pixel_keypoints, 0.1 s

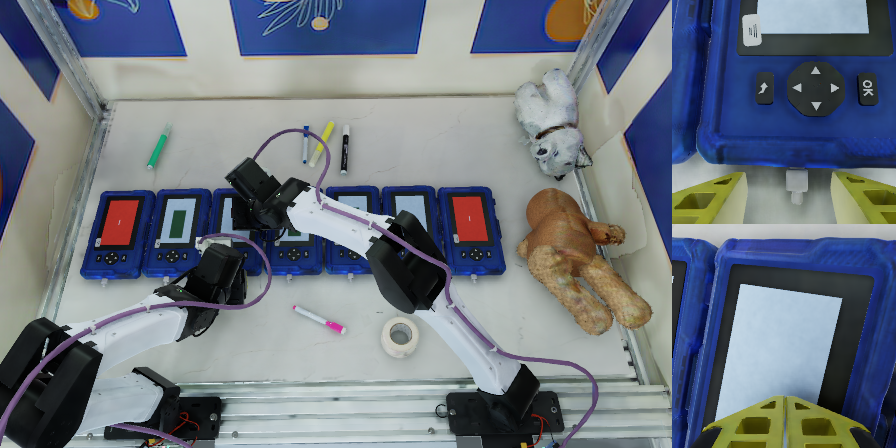R -194 -13 1079, -46 9 88, 89 1 46, 0. L -225 111 1027, -2 -13 99, 100 -3 2, 42. Camera 970, -1 -50 -87

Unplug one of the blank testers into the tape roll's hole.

R425482499401491498410491499 L378605505409583504376583505
